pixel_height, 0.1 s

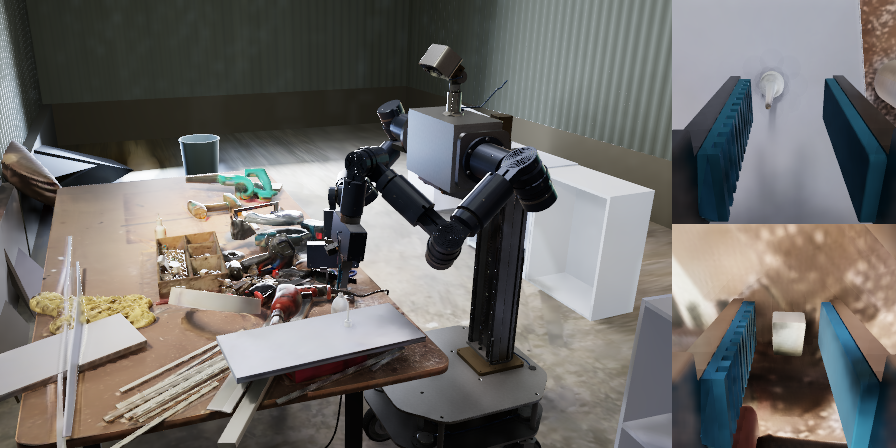R -9 867 1752, 0 99 -17, 100 0 3, 23. L 16 672 1425, -12 99 -2, -24 0 97, 27. Camera 881, 0 34 94, 100 0 0

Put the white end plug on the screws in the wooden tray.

R333292014500500500481 L342280209500500500499
